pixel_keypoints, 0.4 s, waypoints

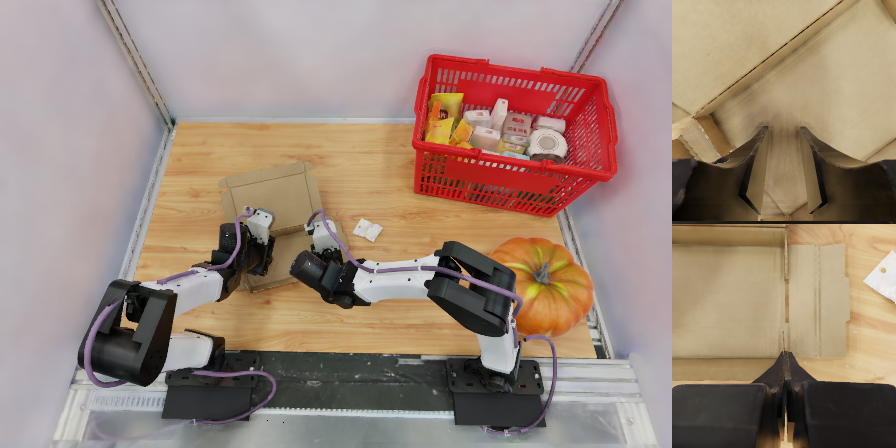R -26 97 994, -16 -36 92, 97 -23 8, 0. L -182 81 1032, 29 -24 93, 93 32 -21, 31. Camera 952, -2 -50 -87

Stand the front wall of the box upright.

R498595503487560504492559503 L403579501434561505418554503
